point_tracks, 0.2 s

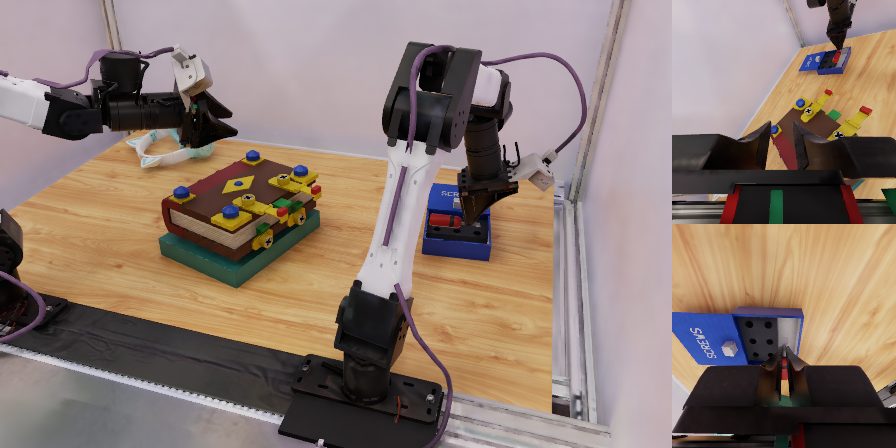R 250 -11 1077, 25 83 49, -17 54 -82, 6. L -183 -176 1000, 90 -13 42, 31 87 -39, 34. Camera 623, 0 -86 -52
0: (463.0, 160.2, 1.017)
1: (472.3, 214.5, 1.087)
2: (472.6, 221.9, 1.066)
10: (156.5, 124.8, 0.949)
11: (232.6, 133.6, 0.989)
12: (225.1, 108.1, 1.010)

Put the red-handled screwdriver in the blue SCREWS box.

0: (464.8, 162.8, 1.019)
1: (475.9, 218.4, 1.083)
2: (475.9, 224.1, 1.066)
10: (156.3, 124.8, 0.949)
11: (232.6, 133.9, 0.989)
12: (224.9, 107.8, 1.010)
